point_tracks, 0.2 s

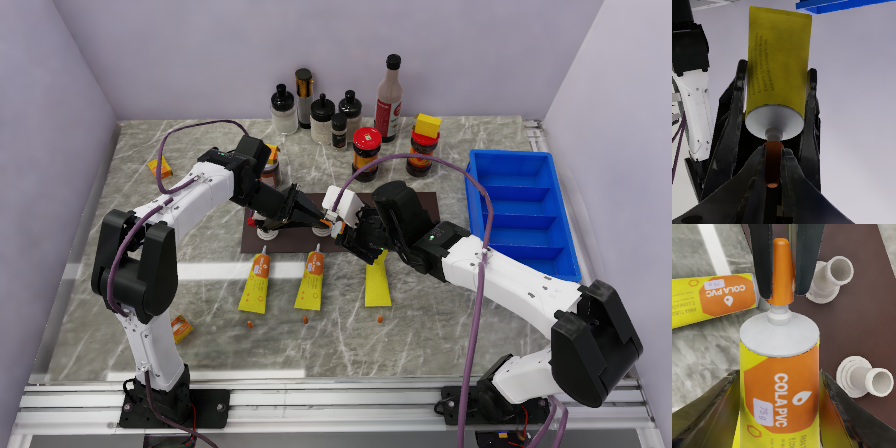R 26 22 924, -69 -7 72, 34 -91 24, 41. L -28 -2 911, 81 44 38, 30 -88 37, 11. Camera 957, 0 -53 -85
0: (397.7, 241.3, 0.837)
1: (344.2, 249.9, 0.916)
2: (354.7, 221.2, 0.931)
10: (267.2, 194.0, 0.865)
11: (323.7, 216.3, 0.917)
12: (318.7, 230.2, 0.905)

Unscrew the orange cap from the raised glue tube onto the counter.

0: (399.1, 241.1, 0.837)
1: (349.4, 240.2, 0.922)
2: (352.9, 230.8, 0.927)
10: (254.8, 187.6, 0.848)
11: (311.9, 212.4, 0.900)
12: (308.6, 221.7, 0.892)
